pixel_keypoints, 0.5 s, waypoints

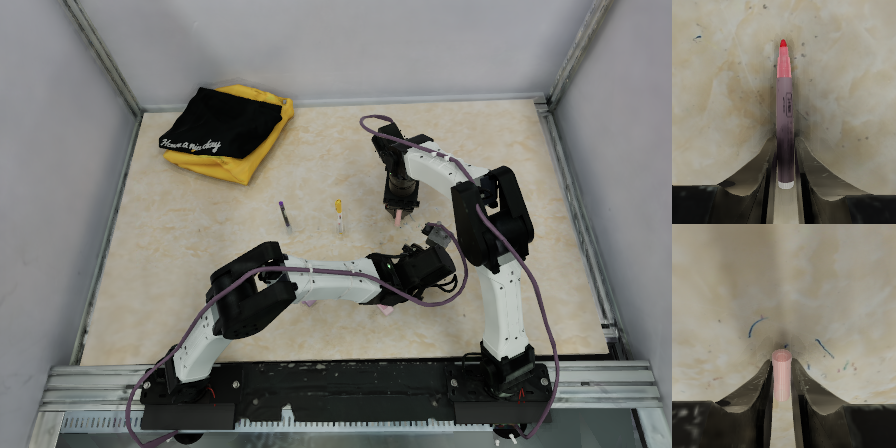R 150 -29 1084, 11 27 96, 98 13 -15, 12. L 172 116 1005, 38 -16 91, 82 50 -26, 11. Camera 962, -4 -49 -87

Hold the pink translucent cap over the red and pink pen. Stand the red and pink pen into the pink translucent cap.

R569442462562467466570468468 L565591468582571473574563470
